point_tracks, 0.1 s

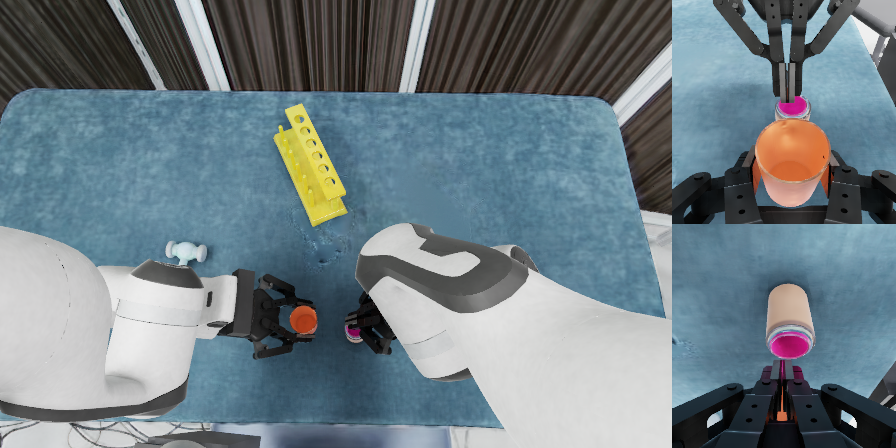R 33 163 754, -56 33 76, 0 92 -39, 1. L -53 165 759, 83 23 51, 0 92 -40, 41. Camera 849, -2 -39 -92
0: (403.8, 307.8, 0.662)
1: (355.7, 314.4, 0.758)
2: (355.9, 327.2, 0.749)
10: (238.1, 312.6, 0.697)
11: (304.2, 339.7, 0.747)
12: (305.3, 303.6, 0.771)

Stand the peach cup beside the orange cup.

0: (405.7, 311.4, 0.668)
1: (357.5, 317.5, 0.763)
2: (357.7, 329.5, 0.755)
10: (238.1, 312.6, 0.697)
11: (304.5, 327.7, 0.755)
12: (304.9, 315.1, 0.763)
